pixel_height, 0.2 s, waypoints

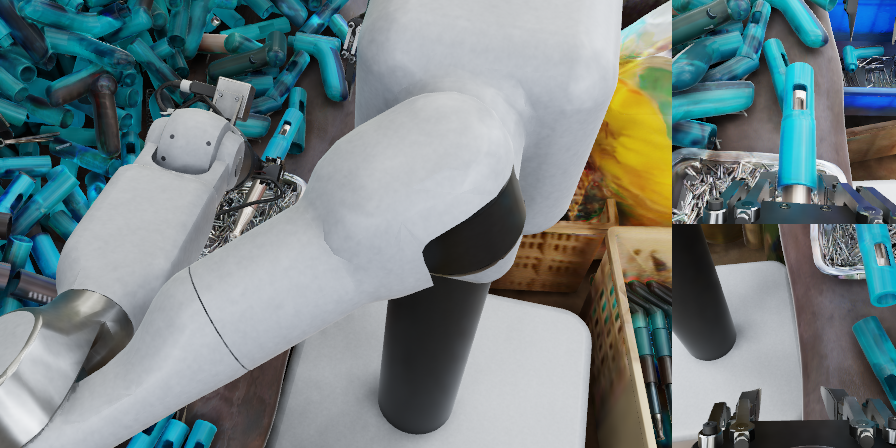R 46 926 870, -17 84 -51, -95 1 32, 48. L -94 916 723, 19 80 56, 95 0 -31, 29. Camera 992, 0 82 57, 100 0 0

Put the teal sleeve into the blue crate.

R342095075496500502501 L268170076500500500471
